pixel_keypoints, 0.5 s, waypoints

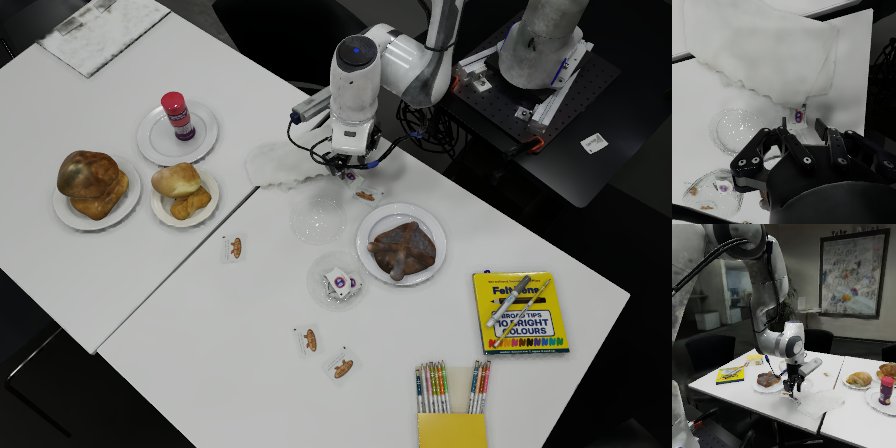R 33 -123 1184, 0 46 89, 81 -53 27, 55. Camera 1037, 0 -46 -89

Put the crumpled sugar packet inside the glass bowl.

R515383522500443520528414521
